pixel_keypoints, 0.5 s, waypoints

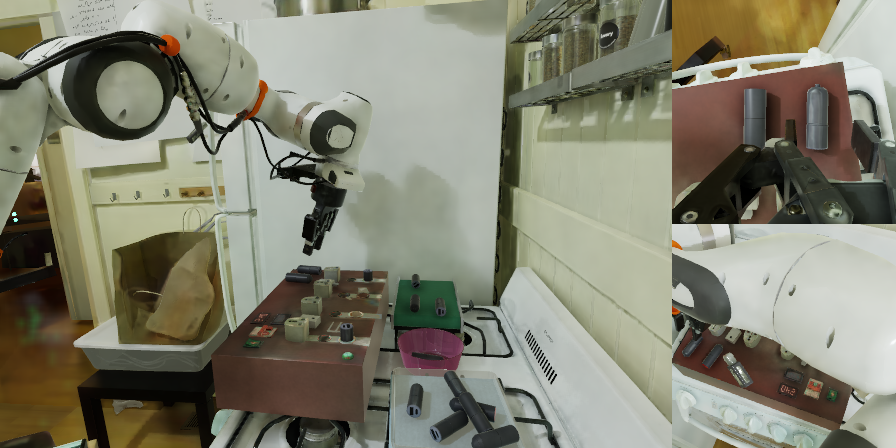R -54 55 932, -29 91 31, 36 -20 91, 44. Camera 420, -4 -98 -20

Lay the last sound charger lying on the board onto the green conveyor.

R487494518468568522478557514
